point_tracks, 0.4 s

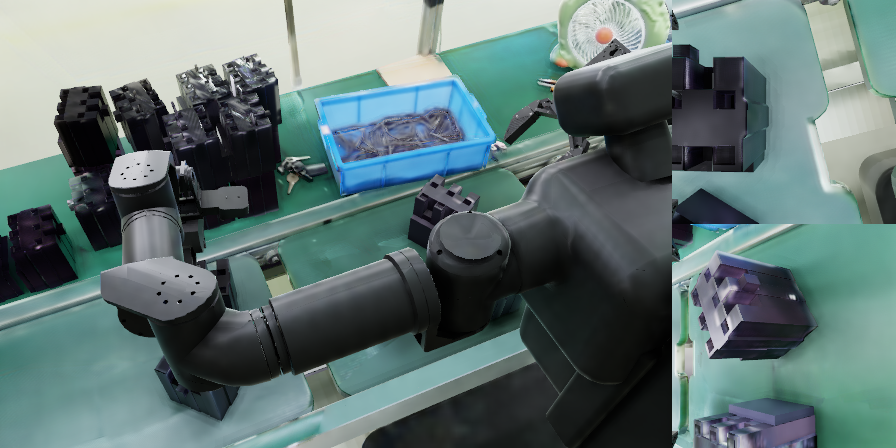R 344 -109 1141, -65 64 41, 35 73 -59, 108. L -248 99 1088, 0 63 78, 13 77 -62, 108. Camera 1031, 0 -63 -78
0: (566.1, 122.5, 1.091)
1: (498.6, 145.6, 1.178)
2: (534.1, 190.5, 1.103)
10: (187.5, 238.1, 0.994)
11: (200.1, 308.2, 1.048)
12: (200.6, 250.2, 1.127)

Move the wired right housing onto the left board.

0: (566.1, 122.6, 1.091)
1: (498.6, 145.7, 1.178)
2: (534.1, 190.5, 1.103)
10: (185.6, 231.6, 0.979)
11: (198.4, 303.2, 1.032)
12: (199.1, 244.8, 1.112)
